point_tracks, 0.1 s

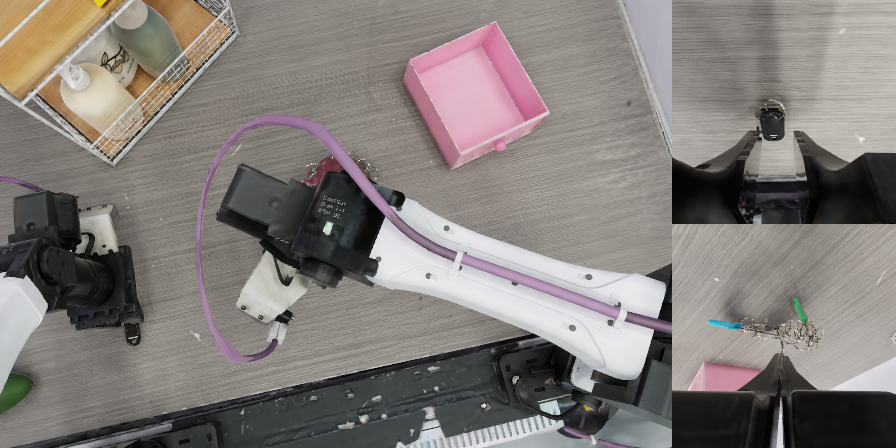R -22 -14 630, -17 5 98, -85 -52 -12, 2. L -305 131 721, 1 20 98, 98 -21 3, 25. Camera 764, 0 -18 -98
0: (334.4, 204.9, 0.512)
1: (325.6, 217.6, 0.631)
2: (311.0, 208.6, 0.629)
10: (83.3, 311.5, 0.604)
11: (140.7, 310.8, 0.722)
12: (109.9, 317.6, 0.720)

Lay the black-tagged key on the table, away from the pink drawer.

0: (313.6, 223.9, 0.505)
1: (310.6, 236.6, 0.624)
2: (296.8, 228.4, 0.622)
10: (70.5, 310.6, 0.575)
11: (132.4, 309.7, 0.693)
12: (100.3, 316.8, 0.692)
